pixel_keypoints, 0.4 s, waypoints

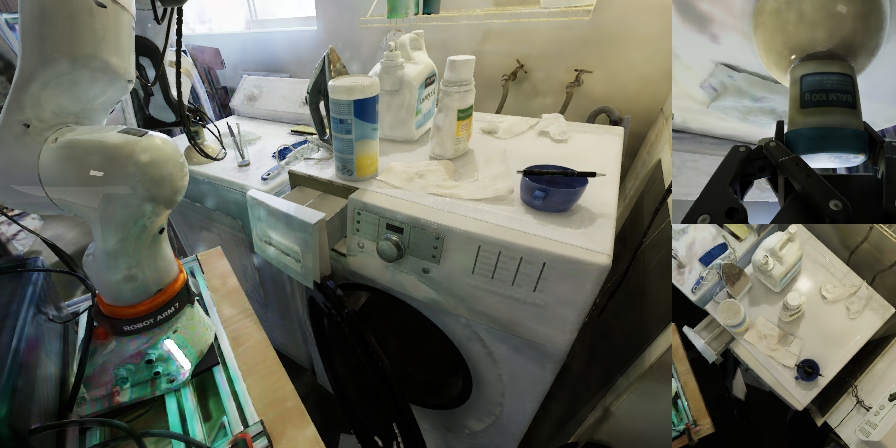R -483 -335 1115, 10 23 97, -100 4 9, 63. Camera 354, -8 -82 -57

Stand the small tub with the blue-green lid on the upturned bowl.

R340324500375353499346356501
